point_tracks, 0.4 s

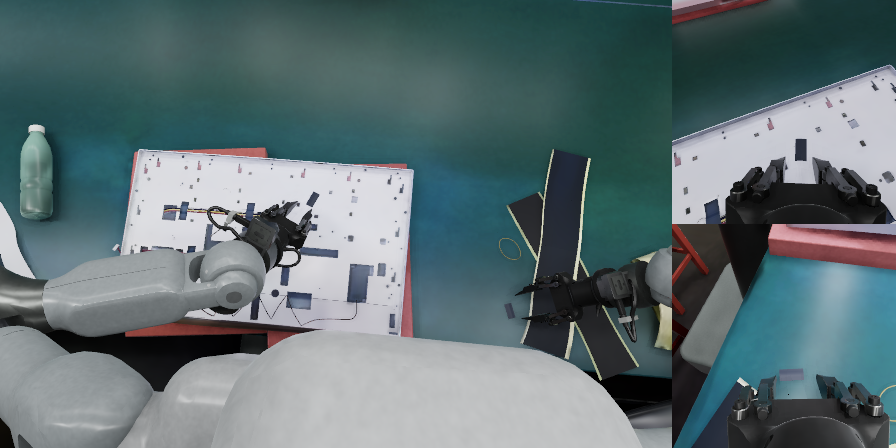R 381 166 1024, -51 30 81, -22 -95 22, 48. L -66 -31 989, 30 -40 87, 88 47 -8, 32. Camera 1073, 0 -22 -97
0: (576.0, 294.8, 0.927)
1: (528.4, 322.4, 1.017)
2: (518.4, 289.5, 1.032)
10: (278.0, 234.0, 0.885)
11: (314.0, 214.6, 0.987)
12: (290.8, 202.1, 0.991)

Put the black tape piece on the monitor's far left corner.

0: (577.4, 295.0, 0.928)
1: (529.7, 322.7, 1.018)
2: (519.7, 289.5, 1.033)
10: (279.4, 233.0, 0.889)
11: (315.3, 214.1, 0.990)
12: (292.4, 201.5, 0.995)
